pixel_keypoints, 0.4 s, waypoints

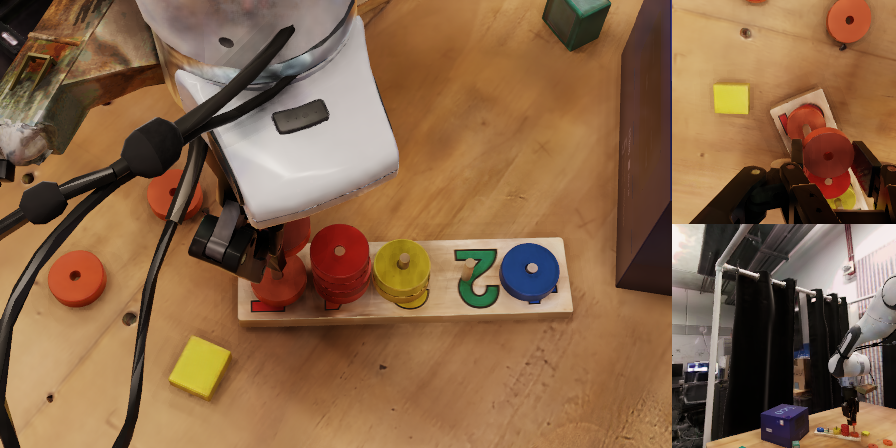R -31 0 566, 1 45 89, 39 -82 41, 36. Camera 581, 0 -45 -89

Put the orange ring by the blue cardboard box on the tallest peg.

R422344486432534501447492476
